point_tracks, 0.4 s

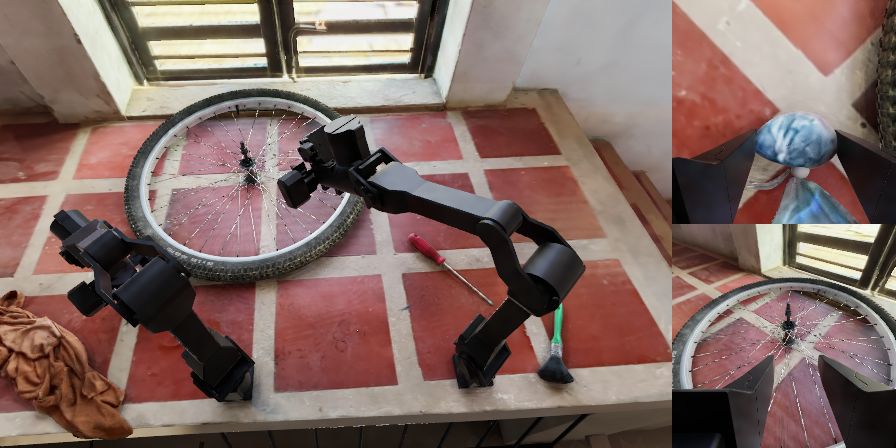R -68 -121 782, -63 -26 73, 71 -57 41, 34. L -447 130 842, -22 40 89, 66 -61 44, 56. Camera 804, 0 -58 -81
0: (339.8, 174.3, 0.694)
1: (291.9, 171.2, 0.771)
2: (312.0, 157.5, 0.793)
10: (113.9, 266.9, 0.735)
11: (145.4, 272.0, 0.858)
12: (114.1, 295.9, 0.825)

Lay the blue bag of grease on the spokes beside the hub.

0: (339.8, 174.2, 0.694)
1: (291.9, 171.1, 0.771)
2: (312.0, 157.5, 0.793)
10: (109.2, 261.9, 0.720)
11: (140.8, 268.5, 0.843)
12: (111.0, 291.0, 0.812)
